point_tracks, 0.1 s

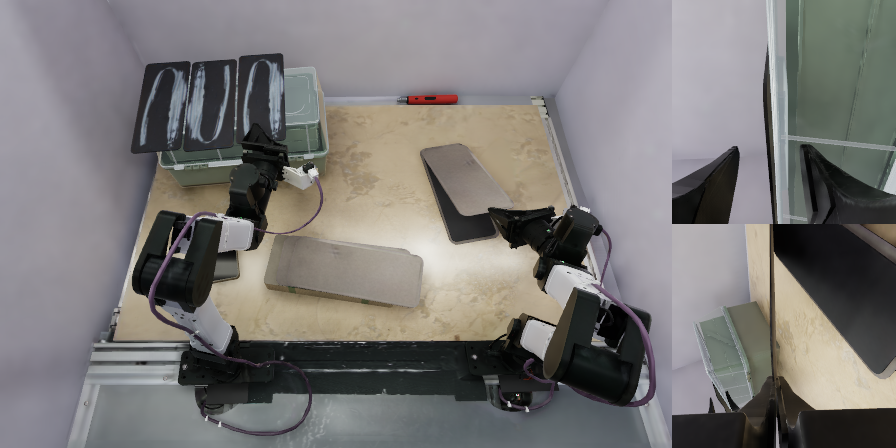R 359 -29 964, -27 -59 76, 10 77 63, 2. L -173 -198 971, 18 -86 47, 2 49 87, 47. Camera 966, -3 -48 -88
0: (528.9, 244.6, 0.872)
1: (496.8, 207.2, 0.957)
2: (495.5, 215.1, 0.971)
10: (244.6, 179.6, 0.914)
11: (262.2, 146.0, 1.000)
12: (256.9, 126.2, 0.941)

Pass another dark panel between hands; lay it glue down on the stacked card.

0: (528.7, 244.6, 0.874)
1: (496.4, 208.3, 0.960)
2: (495.3, 215.3, 0.972)
10: (244.6, 179.6, 0.914)
11: (262.0, 145.5, 0.998)
12: (257.1, 126.8, 0.943)
